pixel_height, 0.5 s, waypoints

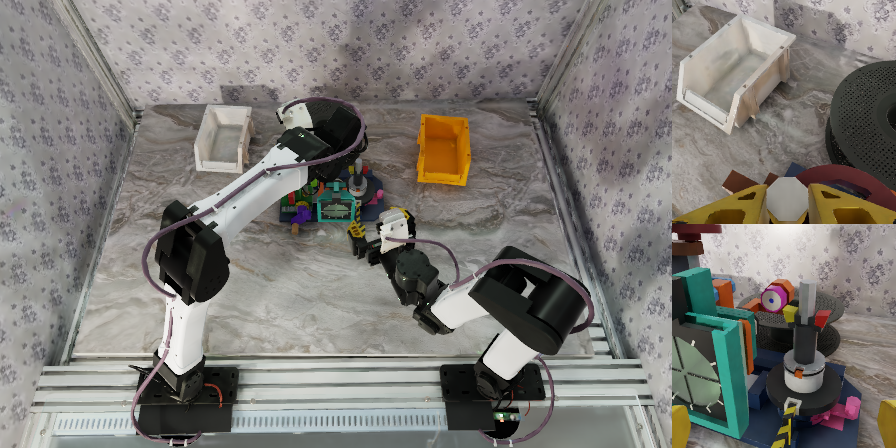R 68 804 467, -36 7 93, 93 -1 36, 79. L -108 722 602, -44 53 72, 87 4 50, 14. Camera 947, -1 87 49, 100 1 0

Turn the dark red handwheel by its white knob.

R374219143500500500501 L308140220503504494497
